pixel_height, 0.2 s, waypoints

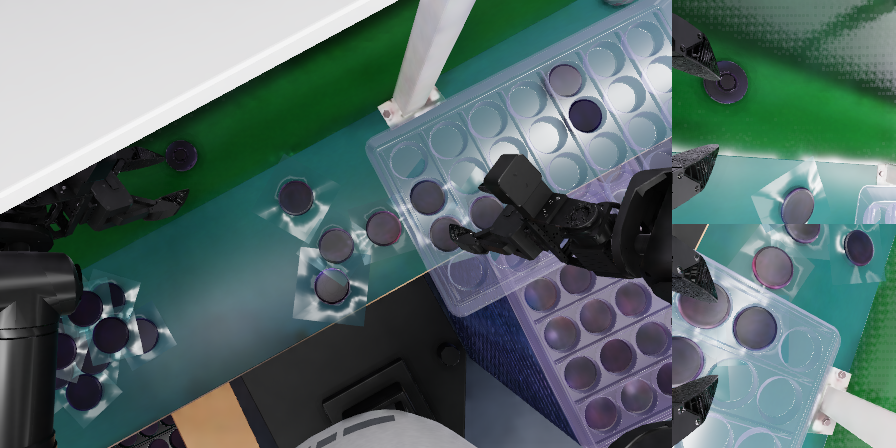R 209 724 77, -33 91 26, 61 0 79, 73. L -279 740 133, 47 81 36, 62 -1 -78, 65. Camera 794, -1 100 7, 100 1 0

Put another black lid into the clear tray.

R421204078500500501501 L175210066502512499511
